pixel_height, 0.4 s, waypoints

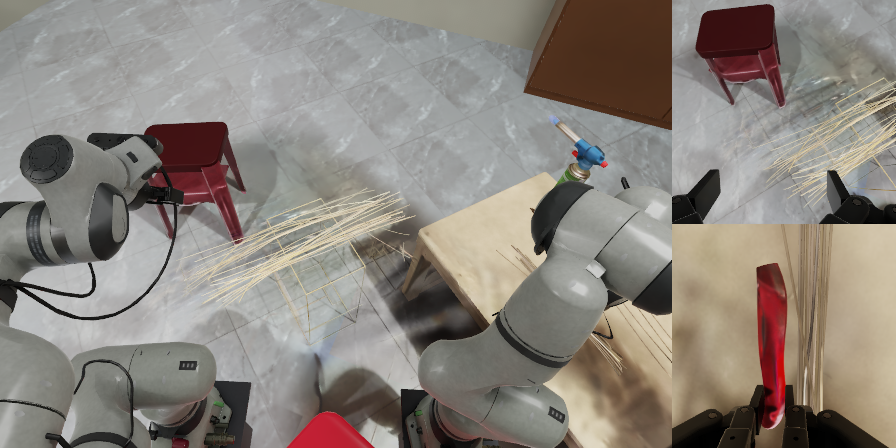R 675 1078 437, 0 100 1, 88 0 48, 20. L -372 709 540, 1 87 49, 100 1 -3, 88. Camera 1124, 1 83 56, 100 -2 0

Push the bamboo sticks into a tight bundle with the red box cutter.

R528275051499501500480
